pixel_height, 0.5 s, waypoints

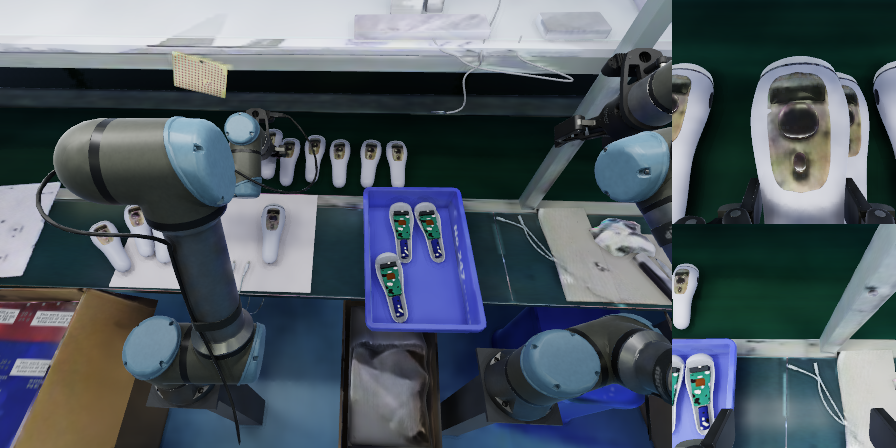R 471 538 544, 1 90 45, 100 0 -3, 87. L -221 852 826, 3 83 55, 100 -1 -4, 55. Camera 953, -1 83 55, 100 2 0

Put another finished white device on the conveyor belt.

L257154093502501501461
